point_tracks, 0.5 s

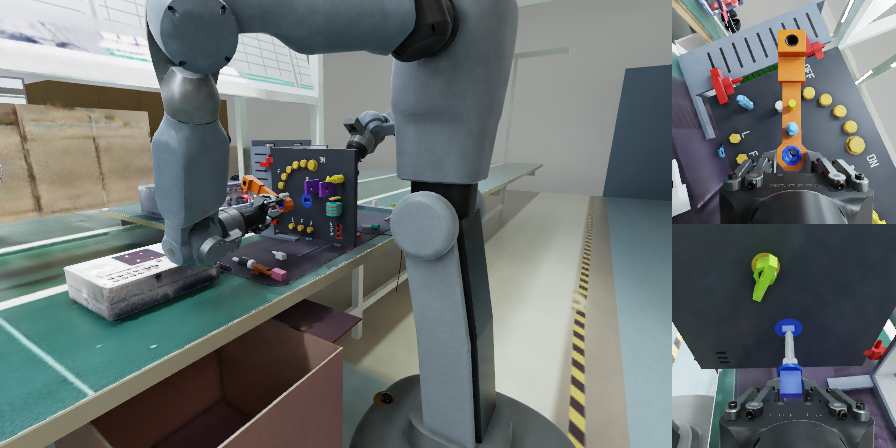R -18 -83 1043, -45 81 -37, -77 -14 62, 24. L -138 -48 901, 43 -26 87, 31 -86 -41, 34. Camera 309, 0 -97 -24
0: (347.7, 165.6, 1.087)
1: (335.7, 196.9, 1.030)
2: (324.5, 195.4, 1.057)
10: (252.4, 216.6, 0.797)
11: (284.8, 196.0, 0.890)
12: (279.6, 214.6, 0.912)

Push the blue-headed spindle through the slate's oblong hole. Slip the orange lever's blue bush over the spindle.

0: (347.7, 165.6, 1.087)
1: (332.6, 196.4, 1.037)
2: (327.5, 195.8, 1.050)
10: (256.2, 218.4, 0.804)
11: (285.9, 201.0, 0.901)
12: (284.2, 207.7, 0.910)
